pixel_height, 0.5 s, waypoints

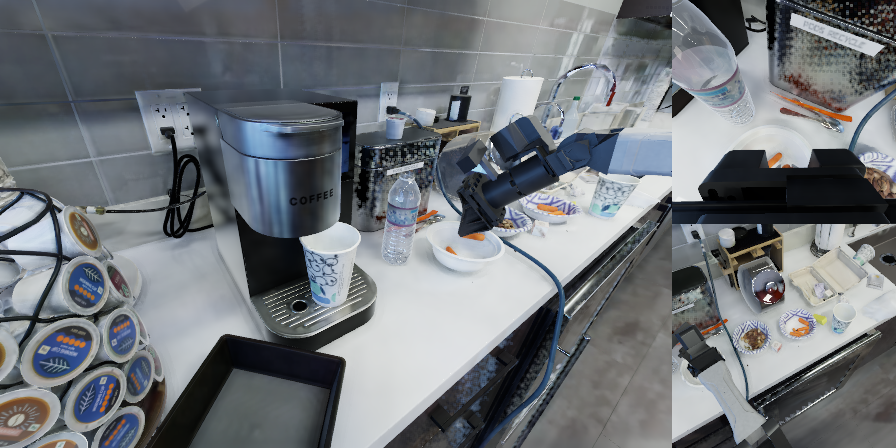R 283 317 539, -52 72 46, 54 -13 83, 15. Camera 380, 1 49 87, 100 -2 0

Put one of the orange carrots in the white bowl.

R462241037497501495497
